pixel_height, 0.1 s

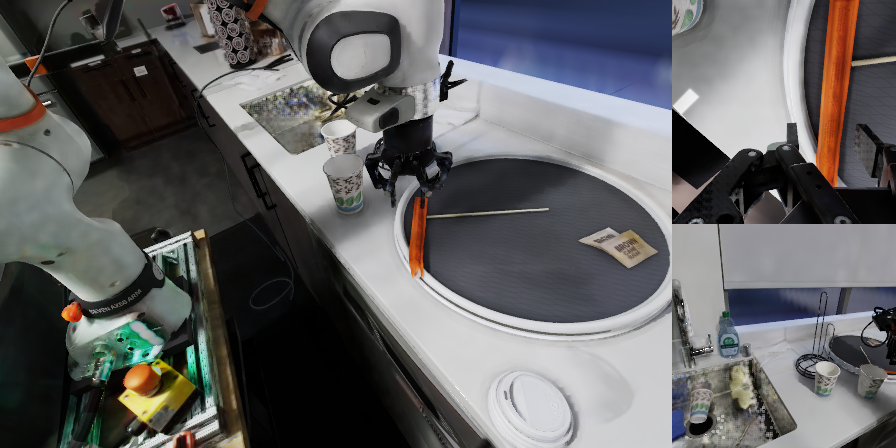R 66 386 456, -1 100 -3, 97 1 -23, 43. Camera 676, -11 67 73, 99 16 0

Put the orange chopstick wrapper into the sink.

R418203285503499499501
